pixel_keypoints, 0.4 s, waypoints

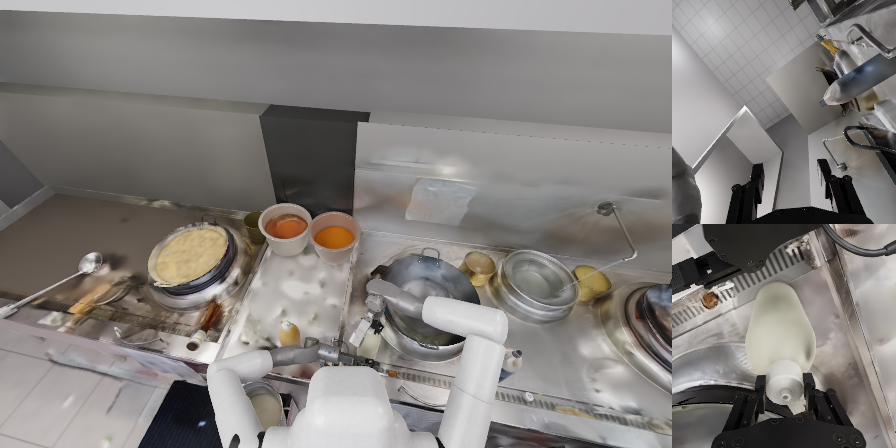R 139 418 1076, -1 69 72, -82 -41 39, 35. L 145 516 980, 96 13 -26, 22 23 95, 51. Camera 1324, 0 -70 -71

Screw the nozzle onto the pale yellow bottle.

R537638503537661506533656496 L508699501540707506539716496
